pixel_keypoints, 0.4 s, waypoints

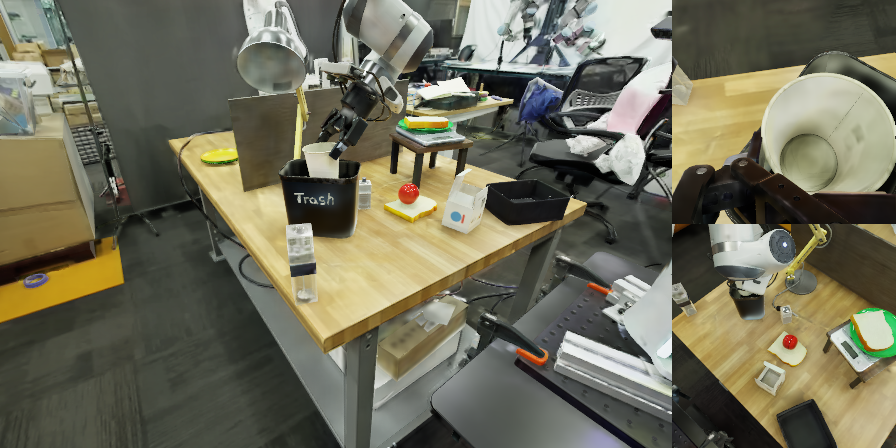R -28 -166 777, -58 80 13, -41 -43 81, 88. Camera 445, -2 -87 -49

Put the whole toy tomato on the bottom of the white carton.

R517336513496410511478389515
